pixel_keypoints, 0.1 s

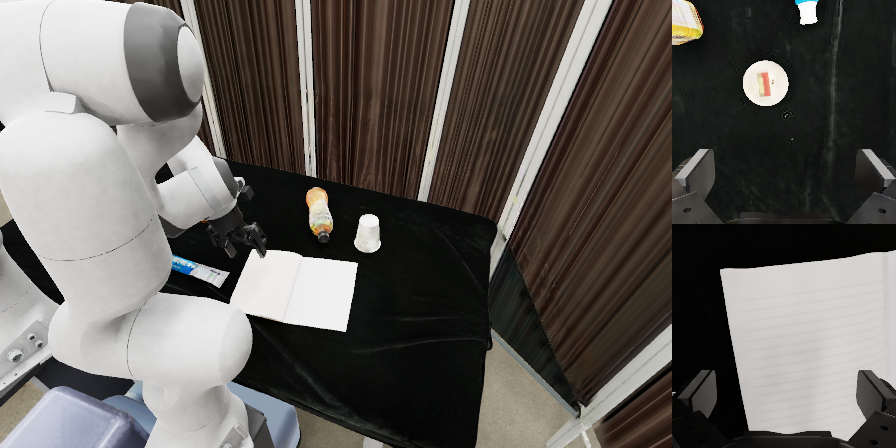R -224 76 971, 28 73 63, 92 -1 -39, 85. L -550 -173 898, -2 73 68, -43 61 -67, 85. Camera 792, 0 -73 -68

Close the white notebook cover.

R394505538398557530432552540
